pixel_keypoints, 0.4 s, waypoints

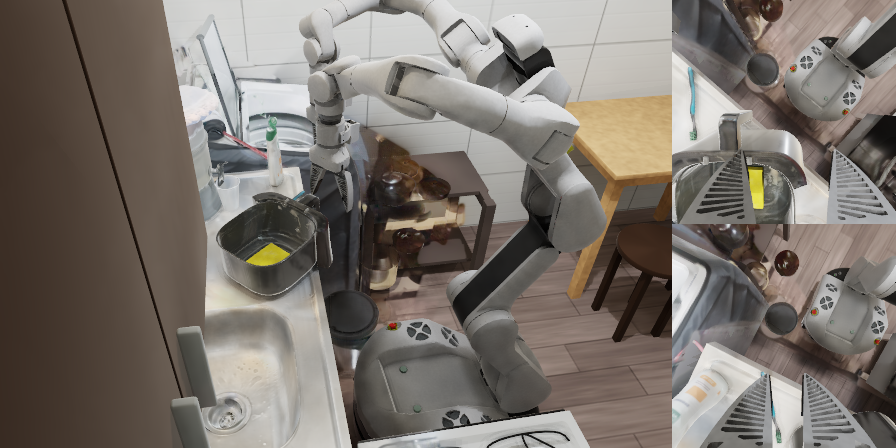R -36 -213 1734, 0 78 63, 59 51 -63, 41. L -13 -68 1513, 0 78 63, 77 40 -49, 110. Base. Head 0 30. Camera 1102, 0 -77 -63

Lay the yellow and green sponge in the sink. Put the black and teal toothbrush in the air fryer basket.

R488345500482390502495404498 L495406500515477499476448501 B520504500
